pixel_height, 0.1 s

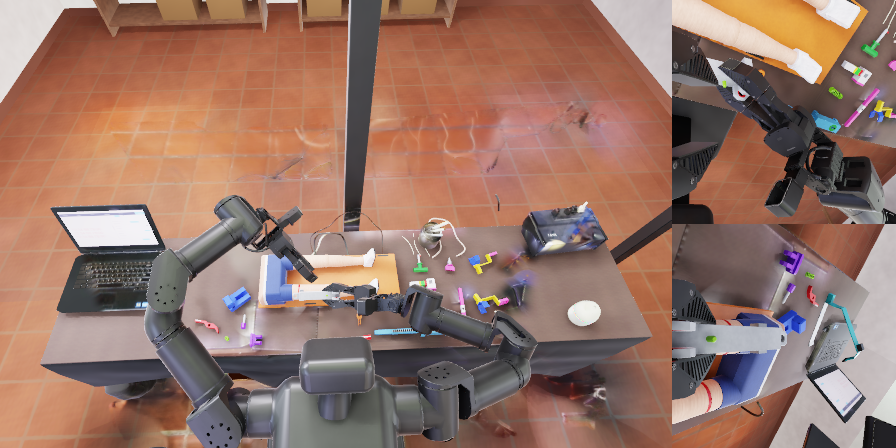R -32 1193 466, -86 44 24, -1 -49 87, 26. L -78 1049 477, 60 72 -36, 25 -59 -77, 55. Camera 1339, 0 84 54, 100 0 0

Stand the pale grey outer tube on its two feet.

R322310090469503493489 L312274289500500500501
